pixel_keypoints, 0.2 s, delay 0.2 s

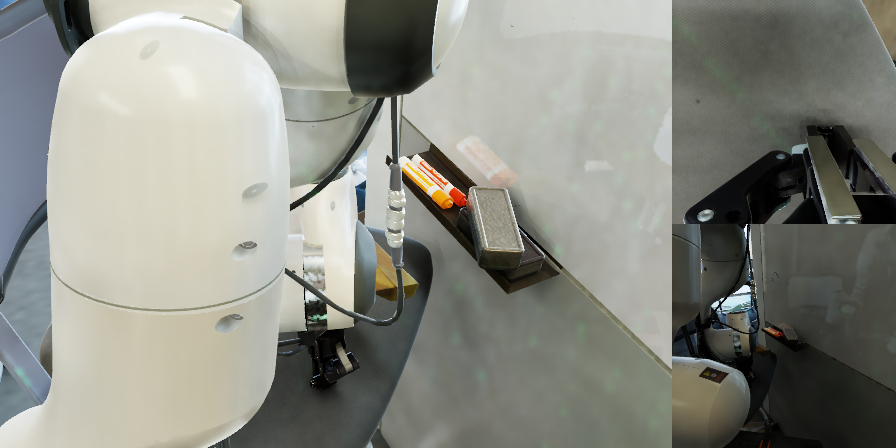R -15 199 962, 2 75 66, 52 56 -64, 16. Camera 765, 0 -75 -66

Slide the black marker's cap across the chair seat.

R484643503476713506494751498
